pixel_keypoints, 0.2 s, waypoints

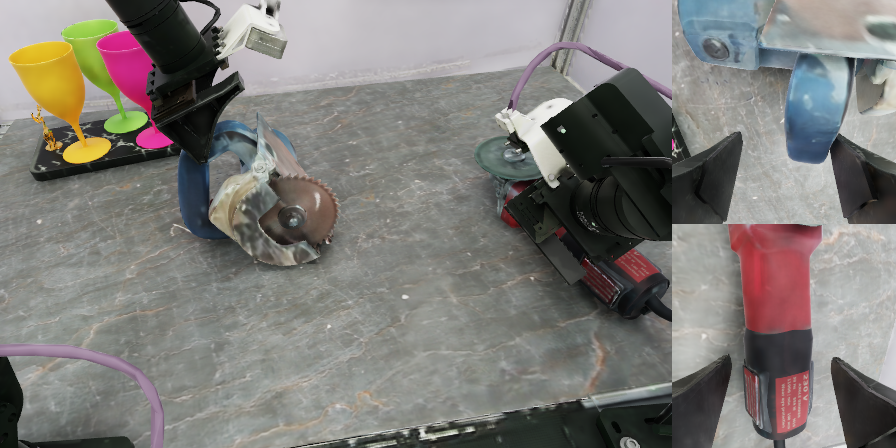R 282 8 511, 14 -1 99, 79 -60 -12, 80. L -163 -113 558, 37 59 72, 22 70 -68, 72. Camera 441, -4 -73 -68

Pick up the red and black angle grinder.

R782510593695545570767464576 L314245500381404486382347490
